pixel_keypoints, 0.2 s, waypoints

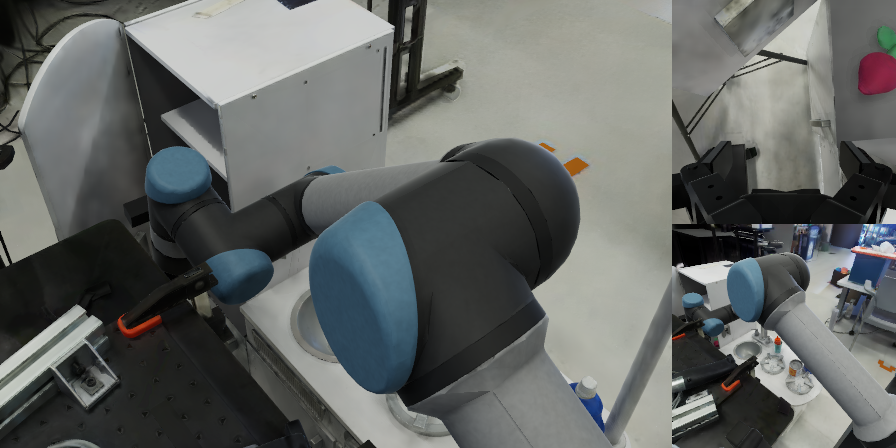R -231 100 1103, -15 55 82, 83 -38 41, 85. Camera 914, 0 -71 -70

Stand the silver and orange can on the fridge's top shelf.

R360547475324656454393618464
